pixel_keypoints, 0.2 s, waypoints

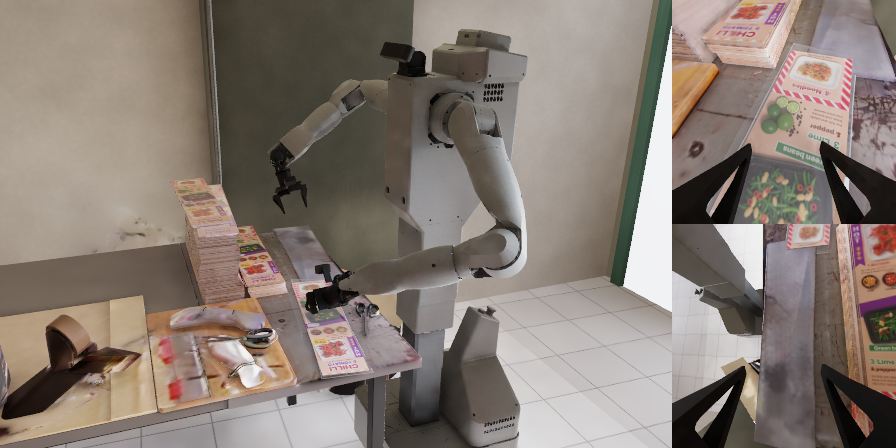R -161 -64 2312, 33 94 -13, -93 29 -23, 88. L -54 251 1857, -44 36 82, 85 -13 52, 80. Camera 899, 0 -94 -34

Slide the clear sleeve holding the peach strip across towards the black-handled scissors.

R449433500473470501445483499 L504616483500626484472638483
